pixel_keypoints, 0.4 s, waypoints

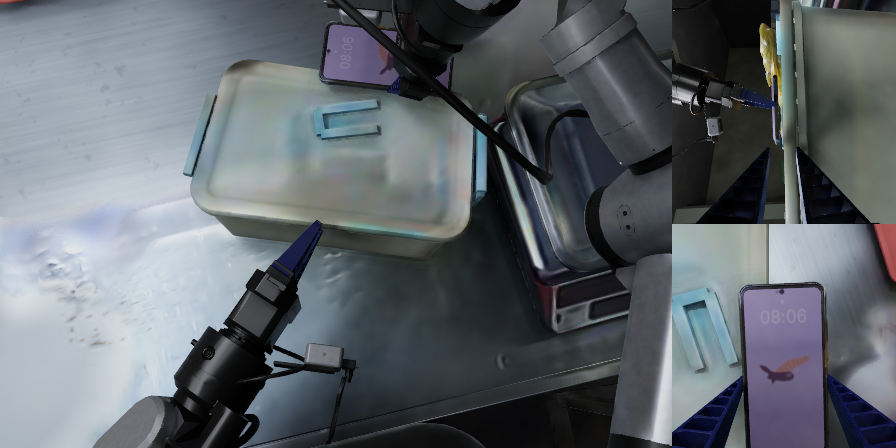R 75 -208 783, -33 10 94, 13 -98 15, 81. L -23 11 746, 57 -78 25, -2 30 96, 27. Camera 914, 0 -26 -96

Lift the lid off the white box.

R606198504554306504563204502 L421636500481520497481506503
